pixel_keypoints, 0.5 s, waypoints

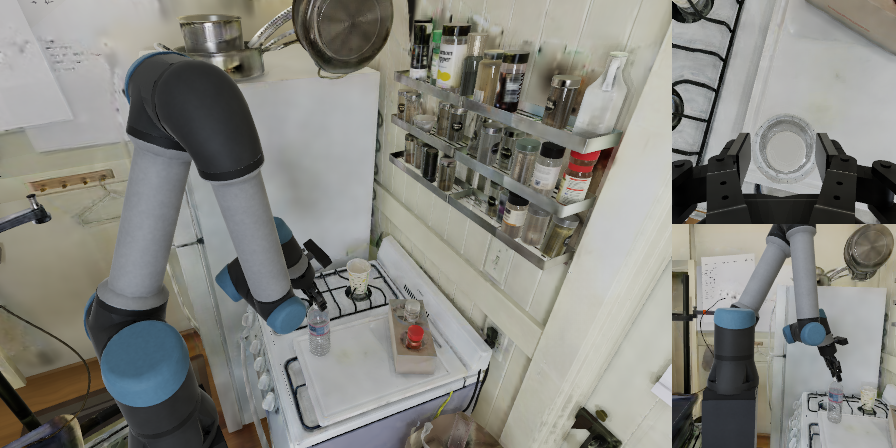R -52 206 1020, 32 66 68, 55 46 -70, 45. Camera 999, 0 -84 -54

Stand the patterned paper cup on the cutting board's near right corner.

R466543497473568510493600483
